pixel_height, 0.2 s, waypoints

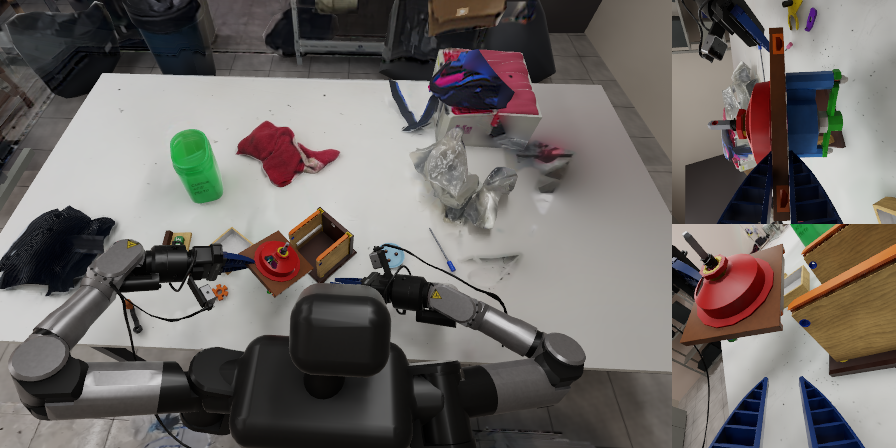R 0 951 433, -92 27 28, 39 64 66, 26. L -230 868 456, 87 43 24, -42 90 -12, 12. Camera 1051, 0 83 55, 100 0 0

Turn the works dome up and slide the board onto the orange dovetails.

R337284100500500500501 L248263176502503492488
